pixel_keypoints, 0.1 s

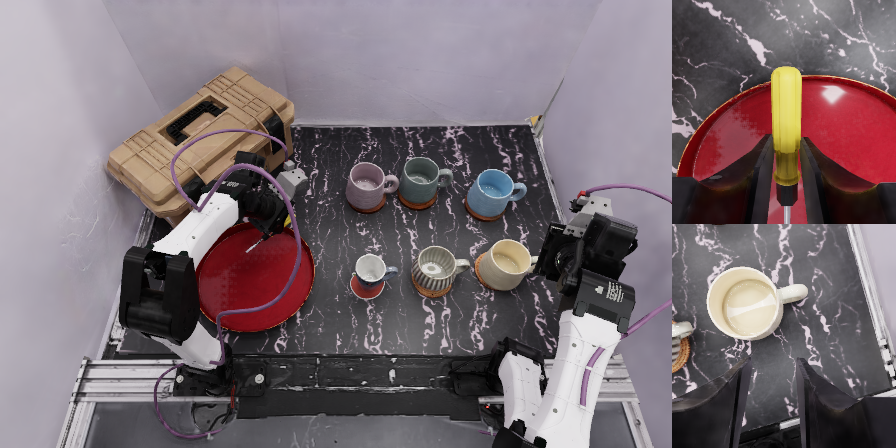R 423 69 799, 26 -26 93, 95 25 -19, 34. L -143 3 997, 41 12 90, 70 59 -40, 18. Camera 947, -2 -52 -86

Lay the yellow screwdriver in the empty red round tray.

R732584496697541495723547500 L398529491433534494427525487
